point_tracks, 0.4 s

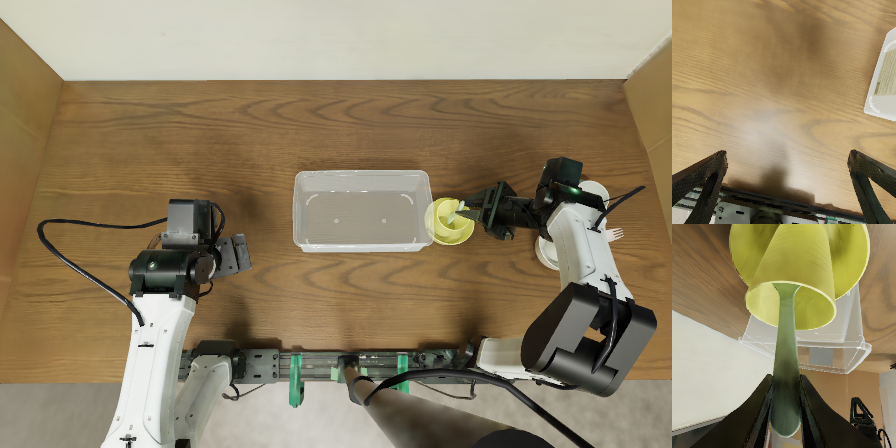R 270 -33 810, -64 -11 76, -34 93 -15, 20. L -232 64 747, -8 0 100, 97 -22 8, 92. Camera 911, 0 -32 -95
0: (519.9, 213.5, 0.719)
1: (465.9, 200.0, 0.813)
2: (460.4, 217.2, 0.807)
10: (200.9, 262.9, 0.627)
11: (246.2, 250.2, 0.751)
12: (189.1, 263.4, 0.743)

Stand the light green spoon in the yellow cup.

0: (516.2, 217.8, 0.727)
1: (461.6, 208.8, 0.820)
2: (458.7, 218.2, 0.816)
10: (201.0, 262.8, 0.627)
11: (246.4, 250.2, 0.751)
12: (188.9, 263.4, 0.742)
